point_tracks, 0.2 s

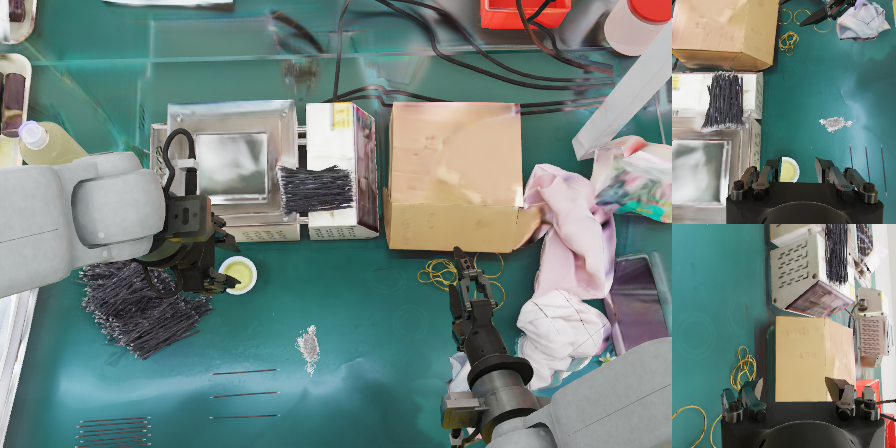R 162 64 1139, -16 -66 74, 0 -75 -67, 73. L -124 51 1024, 32 22 92, 4 97 -24, 40. Camera 1212, 0 -24 -97
0: (480.7, 337.3, 1.050)
1: (451.9, 294.1, 1.170)
2: (458.3, 245.9, 1.108)
10: (188.0, 247.1, 0.913)
11: (235.1, 290.1, 1.017)
12: (234.7, 242.1, 1.031)

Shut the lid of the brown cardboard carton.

0: (489.9, 338.0, 1.013)
1: (458.7, 302.0, 1.136)
2: (465.8, 247.2, 1.081)
10: (188.0, 247.2, 0.913)
11: (235.0, 290.3, 1.017)
12: (234.7, 241.9, 1.031)
